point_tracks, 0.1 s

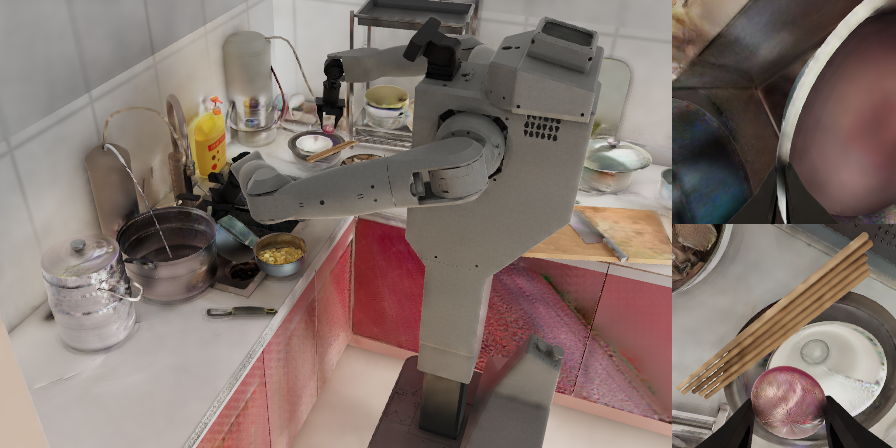R -26 -344 2390, -9 85 52, -100 -5 -9, 43. L -369 -16 2066, -53 73 43, 69 8 72, 5. Camera 1434, 0 -83 -56
0: (331.3, 92.9, 2.328)
1: (337.5, 126.1, 2.393)
2: (319.5, 125.0, 2.387)
10: (232.7, 188.8, 2.015)
11: (217.4, 219.0, 2.075)
12: (210.6, 218.2, 2.057)

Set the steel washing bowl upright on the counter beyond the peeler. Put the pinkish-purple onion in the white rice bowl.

0: (325.0, 96.2, 2.349)
1: (331.3, 129.1, 2.413)
2: (314.2, 128.4, 2.407)
10: (230.5, 172.3, 1.964)
11: (215.0, 202.0, 2.030)
12: (209.4, 201.6, 2.016)
